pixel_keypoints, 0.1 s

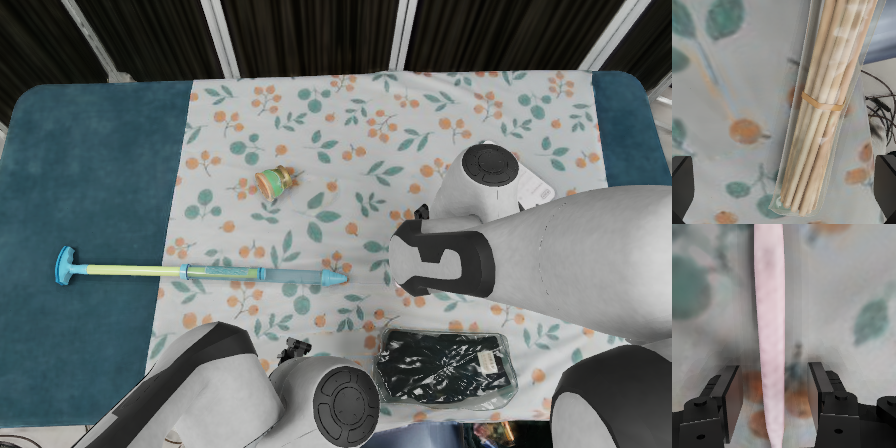R 190 47 890, 0 37 93, 66 70 -28, 34. L -93 251 726, -32 27 91, -27 89 -36, 85. Camera 863, 0 -37 -93

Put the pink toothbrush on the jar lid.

R615502503589520503612553501 L463768497429810497454703498
